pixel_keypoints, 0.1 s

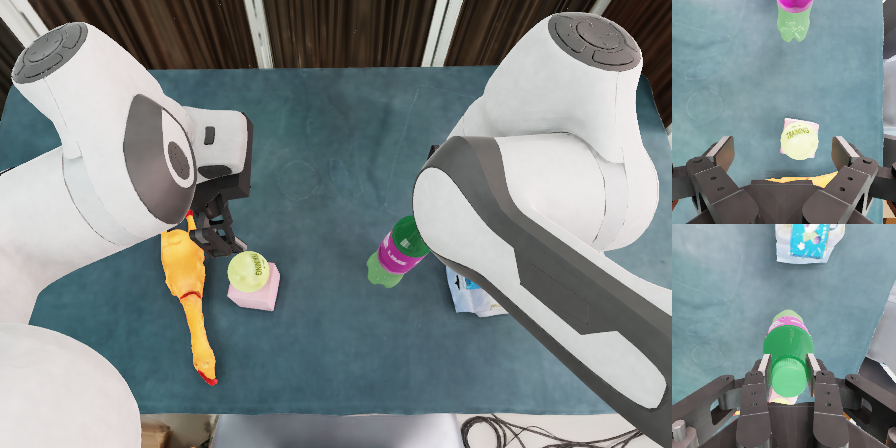R 124 -6 649, -19 39 90, 15 92 -37, 30. L -129 -12 671, 28 37 89, 1 92 -39, 85. Camera 875, -1 -40 -92

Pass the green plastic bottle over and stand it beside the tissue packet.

R612450522591500514594520530 L345432476375548486381446485
